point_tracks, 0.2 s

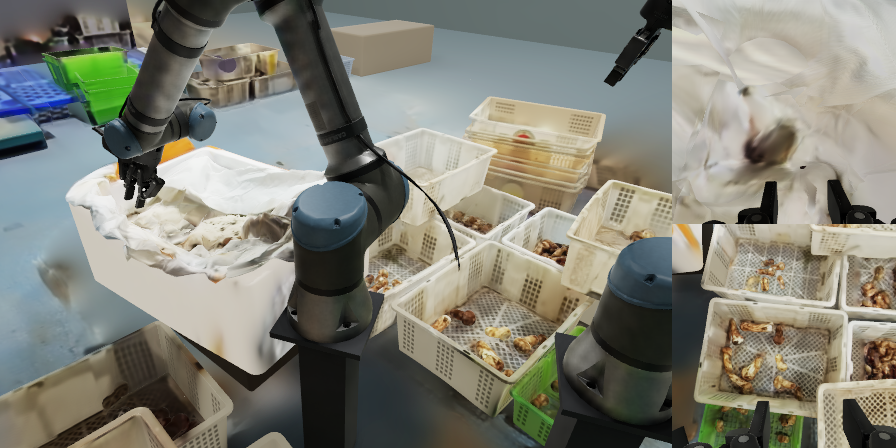R 564 -296 927, -27 68 68, 64 -40 66, 50. L -495 -60 1125, -38 83 42, -80 -52 30, 36. Camera 979, 0 -86 -52
0: (659.7, 19.2, 0.845)
1: (610.6, 80.8, 0.904)
2: (619.1, 74.4, 0.950)
10: (144.4, 156.1, 1.075)
11: (127.0, 193.9, 1.133)
12: (142.3, 205.4, 1.116)

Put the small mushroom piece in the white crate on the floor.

0: (659.6, 19.1, 0.845)
1: (610.6, 80.8, 0.904)
2: (619.0, 74.4, 0.950)
10: (142.9, 163.4, 1.082)
11: (125.7, 200.6, 1.141)
12: (141.0, 212.1, 1.124)
